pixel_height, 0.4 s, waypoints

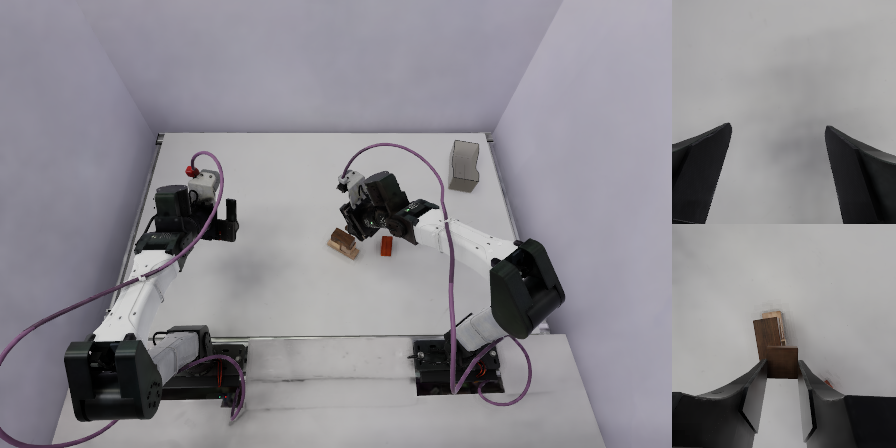R 67 812 485, -53 71 46, 66 1 75, 29. L -273 786 477, 19 61 77, 98 -5 -20, 91. Camera 940, 2 86 52, 100 -3 0

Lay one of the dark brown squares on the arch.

R341227124501483500471 L219221154500500500500
